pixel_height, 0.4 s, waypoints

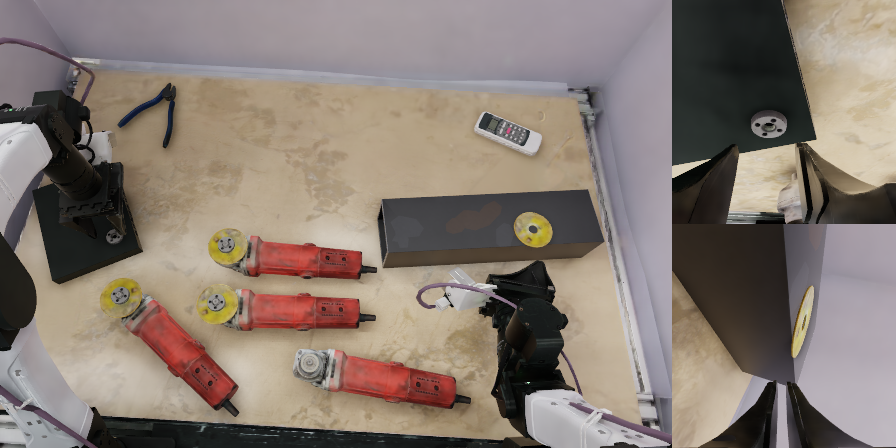R 339 733 255, 19 35 92, 5 -94 35, 6. L -385 759 334, 0 100 0, 99 0 16, 46. Camera 822, 2 91 41, 100 -2 0

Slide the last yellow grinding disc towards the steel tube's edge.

R534263100473496502540 L106227062500500500499
